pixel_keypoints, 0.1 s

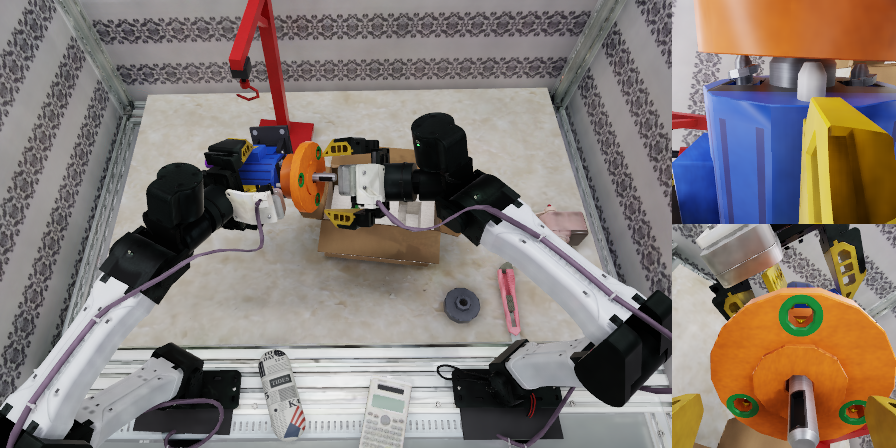R -9 -65 739, -94 -2 35, -3 -99 -15, 81. L -136 -82 779, 46 -55 70, 16 83 54, 86. Camera 956, -2 -49 -87

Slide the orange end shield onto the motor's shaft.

R562433510488479513487380508 L371484500423452486413399514
